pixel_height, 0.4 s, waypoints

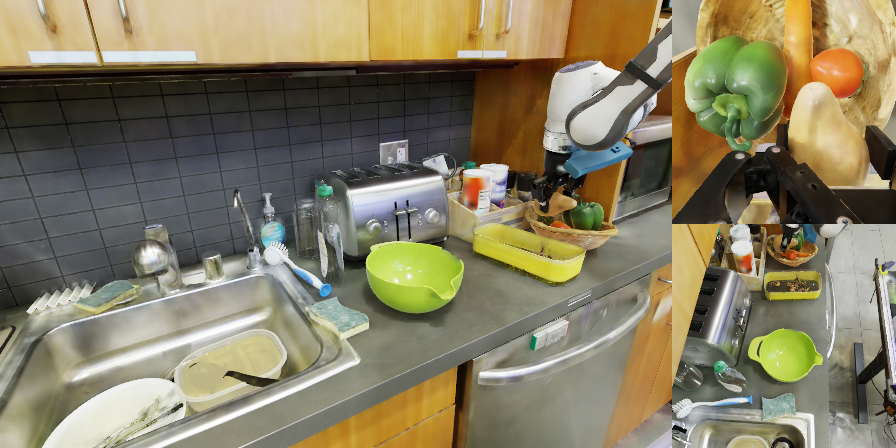R 550 293 852, 17 95 26, -96 23 -19, 59. Camera 403, -2 34 94, 100 6 0

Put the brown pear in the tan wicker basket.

R551214084498499502460
